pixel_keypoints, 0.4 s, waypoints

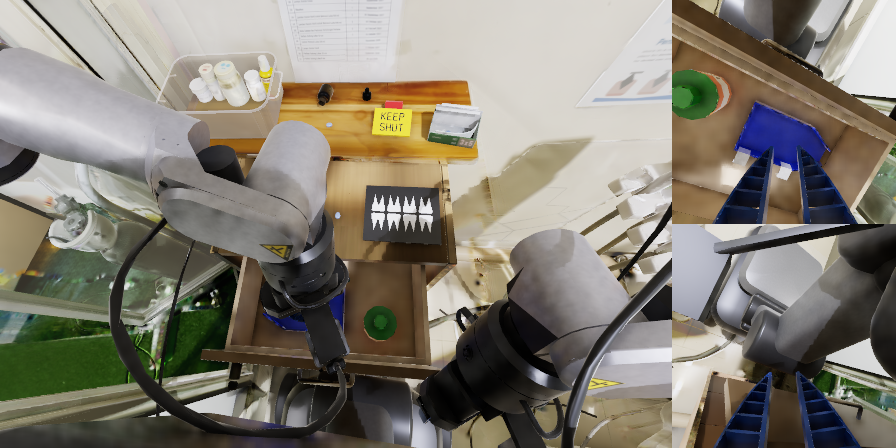R 142 276 418, -18 75 64, -90 14 -41, 24. L -42 143 465, 2 63 77, -90 34 -26, 23. Camera 444, -9 -40 -91

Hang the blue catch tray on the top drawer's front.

R634731501607770503583790498 L489553536483611540505607520
